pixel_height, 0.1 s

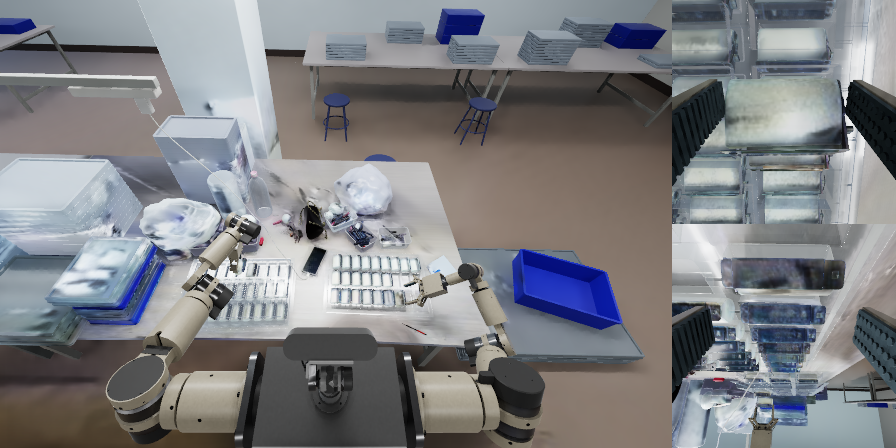R 327 1116 553, -69 72 5, -4 2 -100, 75. L -431 1070 671, -18 98 0, -1 0 100, 68. Camera 1184, 1 76 65, 100 -2 0

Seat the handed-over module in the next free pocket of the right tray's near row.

R397294078502503501501 L243267124503503500489
